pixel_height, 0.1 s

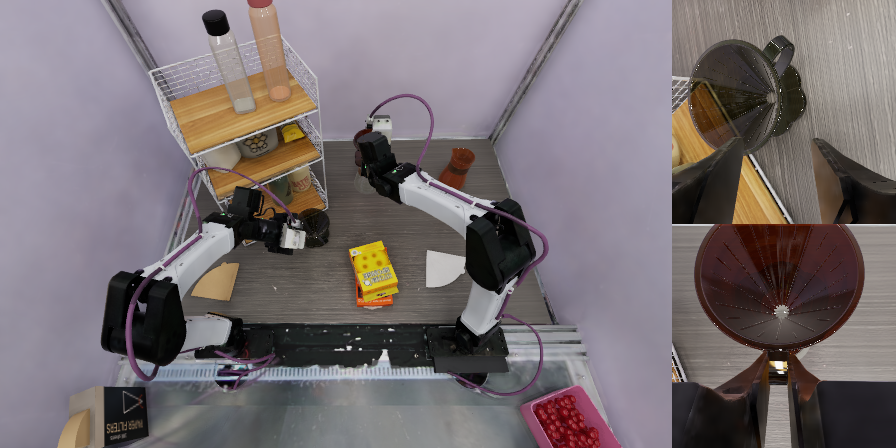R 87 661 585, -1 46 89, 100 0 1, 13. L -133 741 386, 74 64 19, -14 42 -90, 50. Camera 855, -2 87 49, 100 3 0

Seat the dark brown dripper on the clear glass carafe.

R372162185499500499487 L296235114500500500501
